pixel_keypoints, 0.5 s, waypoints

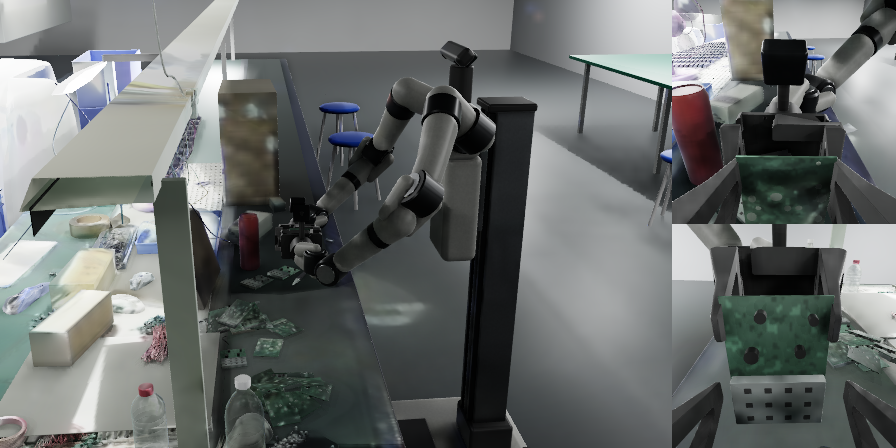R -99 61 1914, 9 35 -93, -100 0 -9, 76. L -94 25 1884, -9 -34 93, 100 -2 9, 54. Camera 828, 0 -94 -34

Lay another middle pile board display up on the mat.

R462512499476536498451537500 L466540500476514500452515501
